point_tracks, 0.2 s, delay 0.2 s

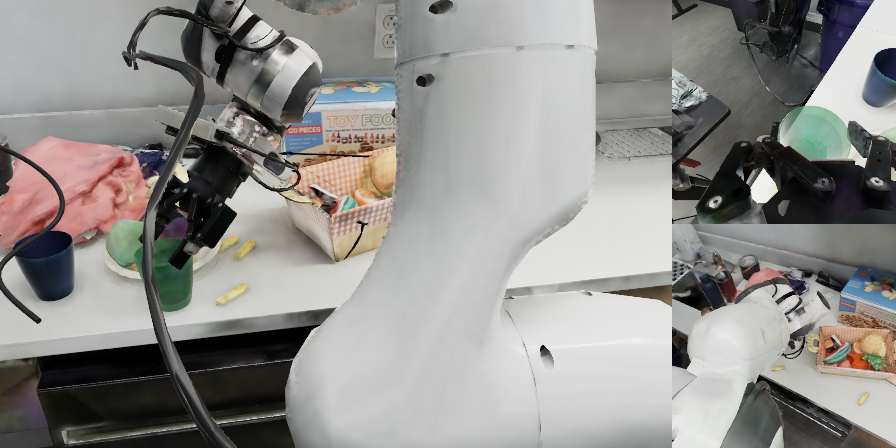R -239 40 829, -55 82 -16, -68 -33 65, 78. Camera 727, 0 -87 -49
0: (211.1, 181.5, 0.848)
1: (178.2, 266.7, 0.797)
2: (142.6, 240.7, 0.861)

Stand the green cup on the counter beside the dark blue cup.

0: (213.4, 185.6, 0.847)
1: (180.8, 273.1, 0.796)
2: (142.2, 241.1, 0.866)
